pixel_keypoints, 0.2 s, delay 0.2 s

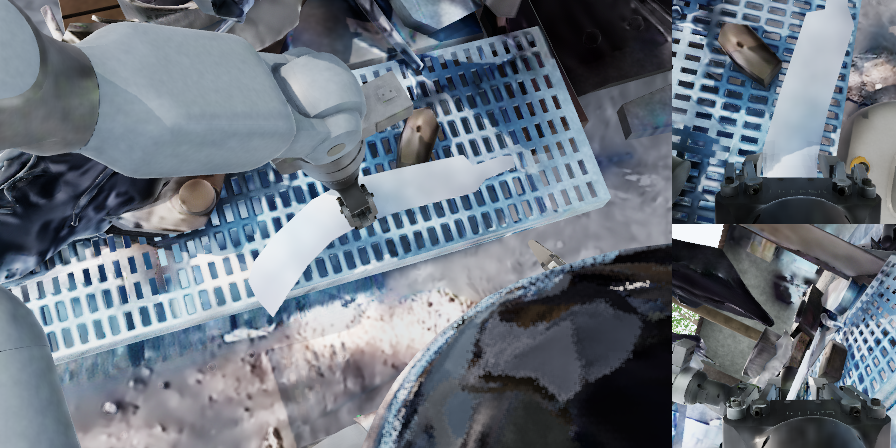R 237 29 912, -63 -72 28, 35 6 93, 30. L 20 -27 980, 14 27 95, 46 83 -31, 61. Camera 1657, 0 -33 -94

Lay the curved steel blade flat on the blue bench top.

R775652500698536497703538502 L473440547478519545468461536
